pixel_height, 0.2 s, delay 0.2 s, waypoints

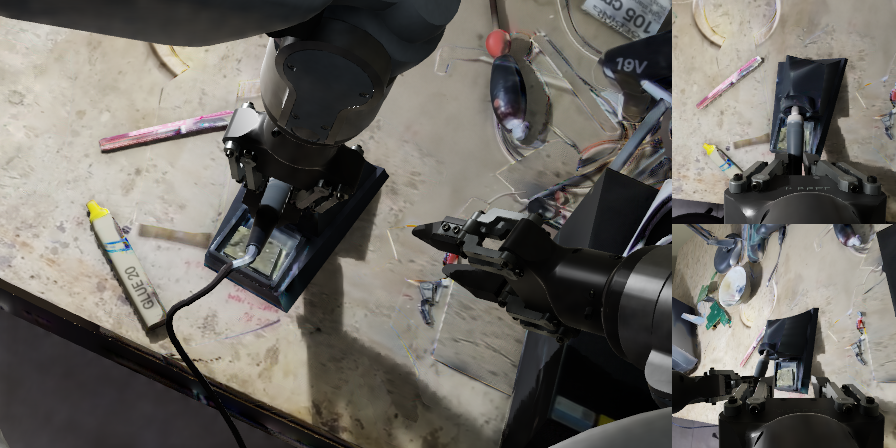R 255 725 440, -44 72 53, 72 64 -27, 40. L 144 781 486, 3 99 13, 96 1 -28, 17. Camera 870, 21 83 52, 97 -24 0

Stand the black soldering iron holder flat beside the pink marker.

R439253144499500499501 L272206082501500500483
